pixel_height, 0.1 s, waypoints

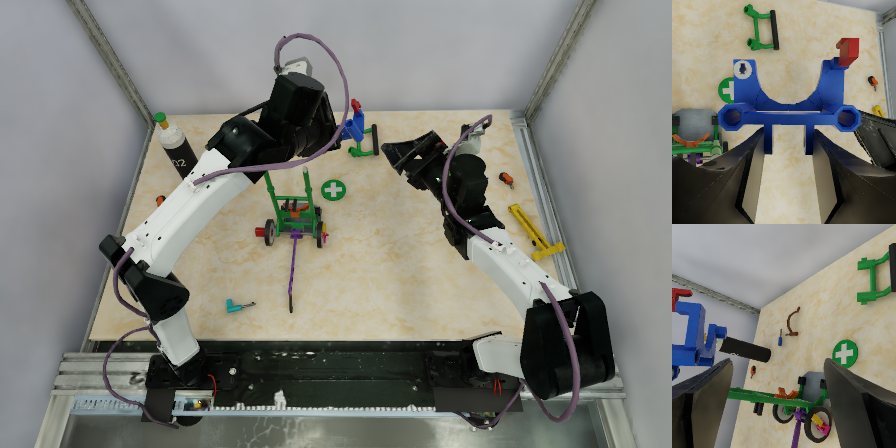R 105 682 552, -40 10 91, 55 82 15, 75. L -38 605 539, 30 53 79, 92 -37 -10, 38. Camera 946, -3 87 49, 100 4 0

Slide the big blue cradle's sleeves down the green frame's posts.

R398154265500499500501 L296144343489498530486
